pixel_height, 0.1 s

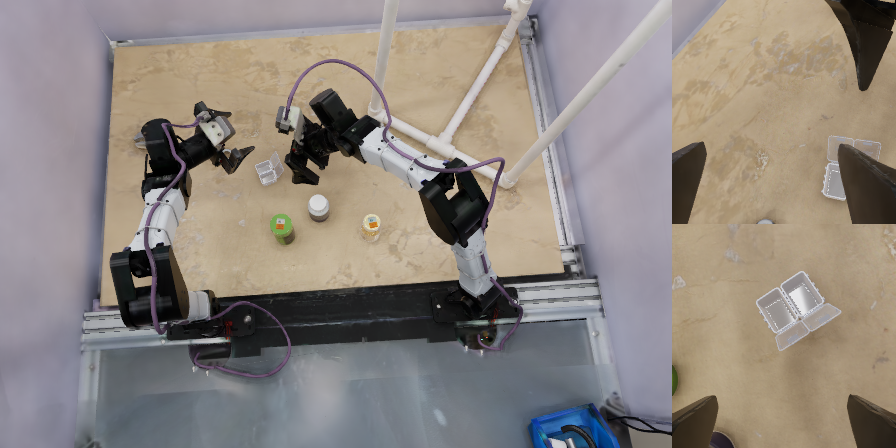R -95 1121 463, -77 64 -1, 14 18 97, 82. L -220 1035 503, 74 24 63, 59 22 -78, 86. Camera 1215, -1 96 27, 100 1 0

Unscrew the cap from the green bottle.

R294164138503529496501 L237131186501499500501
